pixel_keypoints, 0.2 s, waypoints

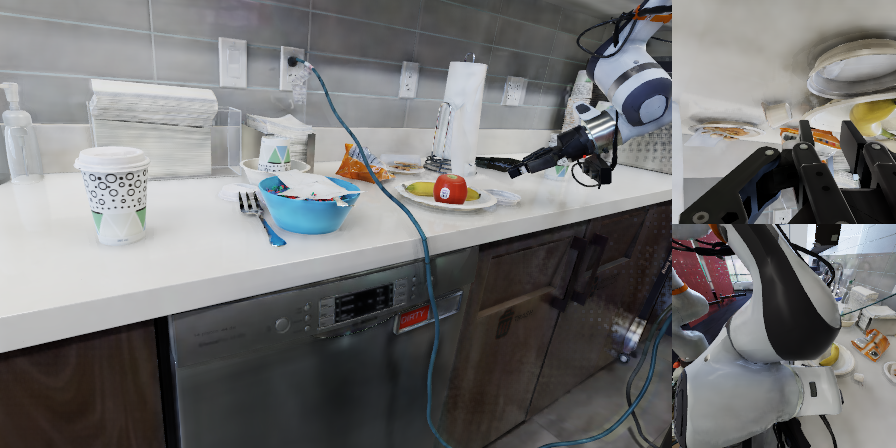R 437 -129 957, -82 39 43, -32 31 -90, 27. Camera 247, 9 -93 -35

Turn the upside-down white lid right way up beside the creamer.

R720400516668431512670436519
